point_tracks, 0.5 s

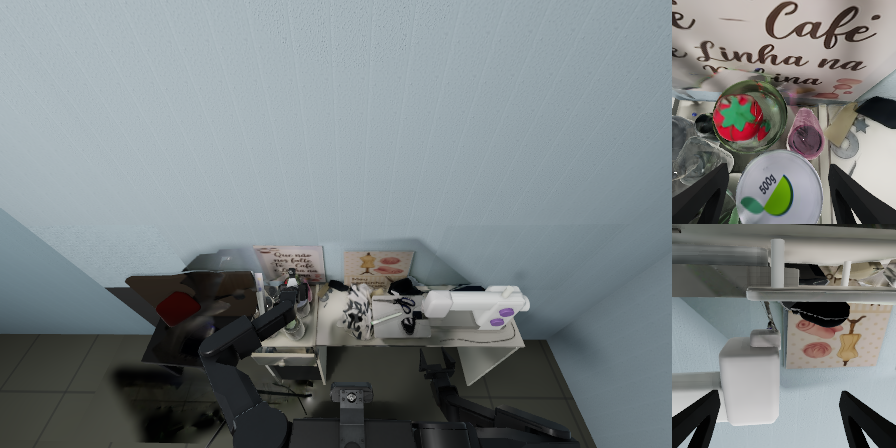R 378 500 1114, -6 -67 74, -100 7 -2, 82. L -176 286 1258, 2 -1 100, 100 -4 -2, 68. Camera 1292, -3 -67 -74
0: (442.5, 384.2, 1.025)
1: (444.9, 350.0, 1.115)
2: (419.2, 352.1, 1.113)
10: (291.7, 295.3, 1.138)
11: (306.3, 287.9, 1.257)
12: (286.5, 288.7, 1.259)

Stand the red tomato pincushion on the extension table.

0: (442.5, 384.2, 1.025)
1: (445.0, 349.9, 1.115)
2: (419.0, 352.1, 1.113)
10: (285.4, 291.1, 1.147)
11: (298.9, 283.8, 1.269)
12: (278.9, 286.1, 1.265)
